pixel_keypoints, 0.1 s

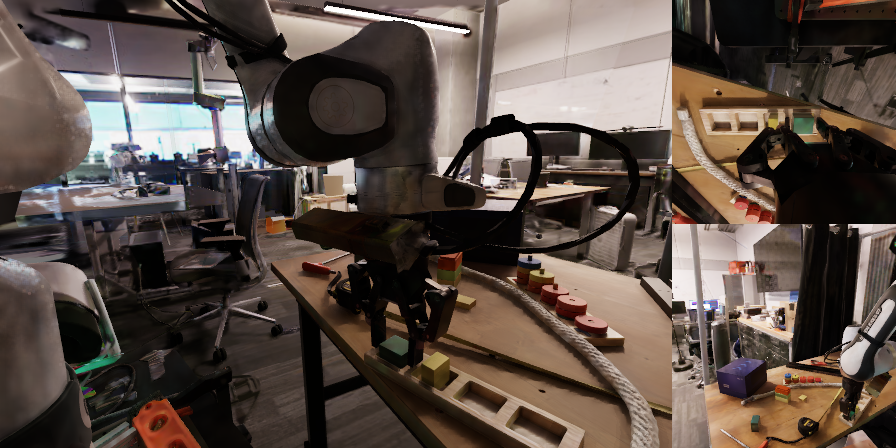R 73 147 401, 3 98 21, -67 -14 73, 46. Camera 258, -3 -98 -21

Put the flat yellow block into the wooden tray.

R561512489583673493541644487
